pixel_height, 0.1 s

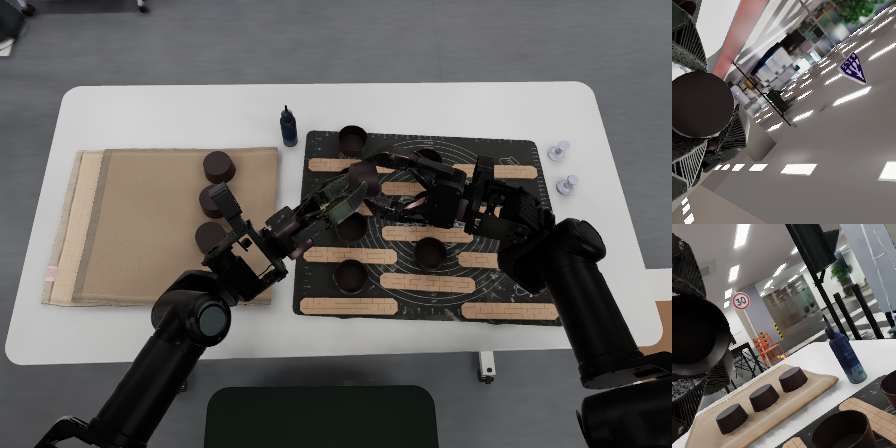R 57 670 356, -93 15 33, -3 87 -49, 64. L 55 666 346, 80 -19 57, 27 -73 -62, 58. Camera 854, 2 93 38, 100 -2 0

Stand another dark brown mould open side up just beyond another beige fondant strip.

R361178183501500499488 L360181187500500500493
